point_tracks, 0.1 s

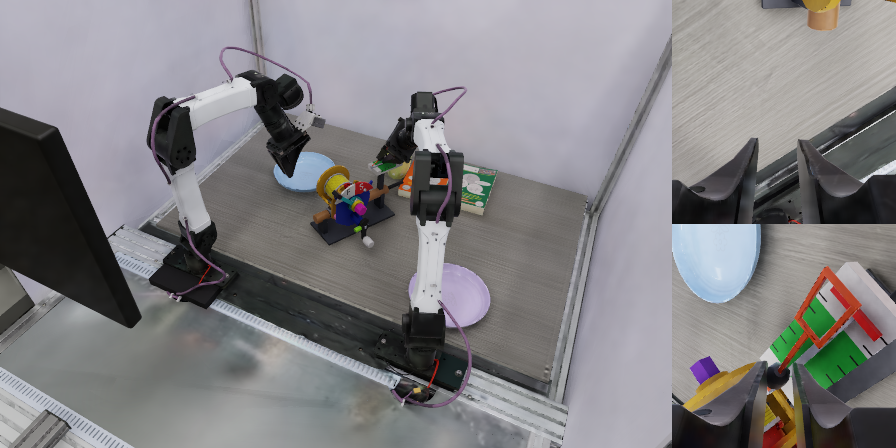R 131 -189 1382, -36 4 93, 77 58 27, 14. L -123 -142 1323, 40 67 62, 53 38 -76, 19. Camera 1006, 0 -73 -69
0: (404.6, 147.6, 1.270)
1: (378.7, 151.7, 1.377)
2: (388.0, 159.3, 1.386)
10: (267.4, 134.5, 1.248)
11: (292.9, 172.4, 1.308)
12: (286.2, 168.0, 1.337)

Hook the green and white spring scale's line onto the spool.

0: (403.8, 144.7, 1.260)
1: (376.0, 148.7, 1.364)
2: (385.3, 152.9, 1.376)
10: (267.3, 134.6, 1.248)
11: (292.7, 172.4, 1.308)
12: (286.2, 168.1, 1.337)
